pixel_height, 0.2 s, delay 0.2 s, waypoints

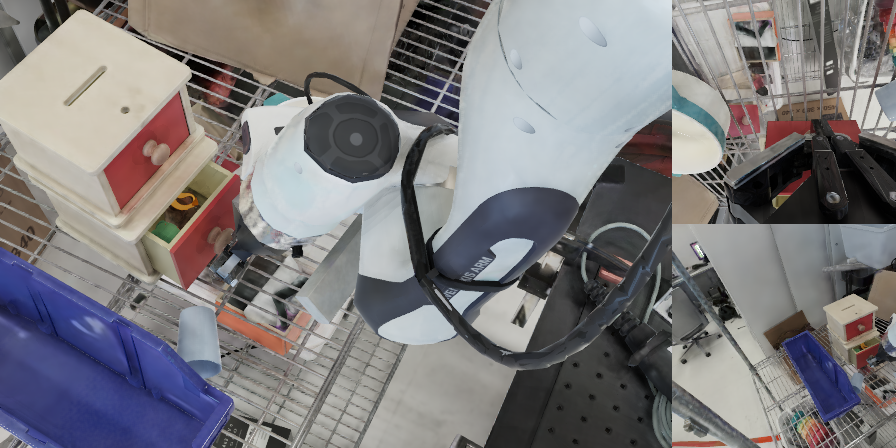R -105 805 435, -35 91 23, -55 0 -83, 3. Camera 864, 0 87 50, 100 0 0

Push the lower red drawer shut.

R202227056498500499501
